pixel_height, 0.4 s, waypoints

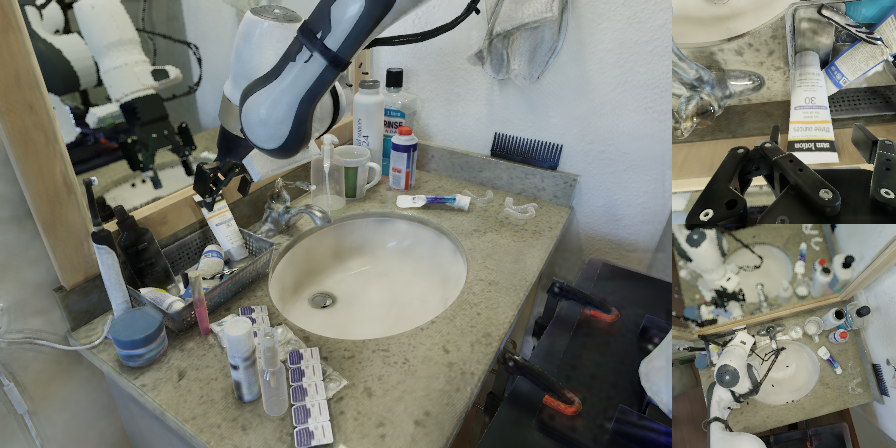R -200 374 721, -36 91 22, -62 -5 -79, 74. Camera 503, 0 51 86, 100 1 0

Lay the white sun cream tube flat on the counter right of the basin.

R220218084500500500499
